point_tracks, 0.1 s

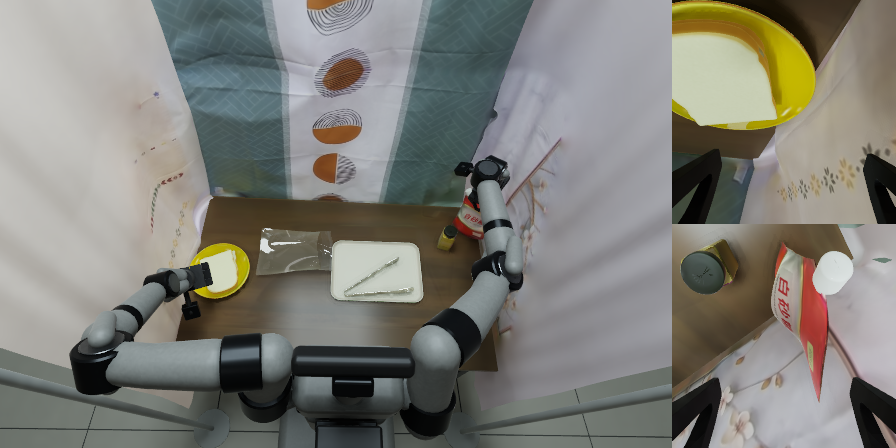R 462 -76 1168, 14 49 86, 63 -71 31, 80. L -436 162 1122, -20 9 97, -95 23 -22, 89. Camera 1186, 1 -53 -85
0: (493.3, 176.2, 1.065)
1: (476.4, 210.7, 1.153)
2: (492.8, 188.4, 1.183)
10: (182.0, 280.5, 1.005)
11: (170.8, 282.9, 1.110)
12: (208.5, 273.4, 1.133)

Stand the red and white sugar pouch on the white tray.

0: (492.5, 175.3, 1.064)
1: (475.6, 209.9, 1.152)
2: (491.9, 187.6, 1.183)
10: (182.0, 280.5, 1.005)
11: (170.7, 283.0, 1.109)
12: (208.6, 273.3, 1.134)
